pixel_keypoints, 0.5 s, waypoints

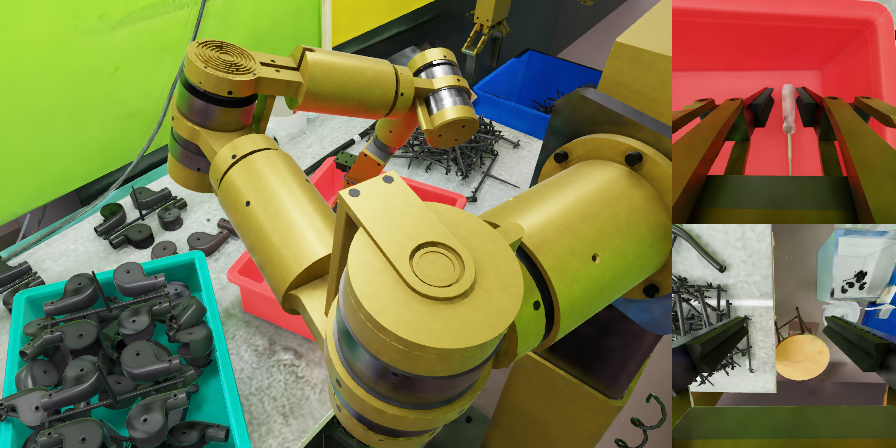R 333 -342 1251, 0 75 66, 64 -51 58, 91. L 6 -21 981, -30 45 84, 50 -68 54, 30. Camera 670, 1 -74 -67

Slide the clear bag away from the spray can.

R653202500631292500654267500 L529425484513462487497493484
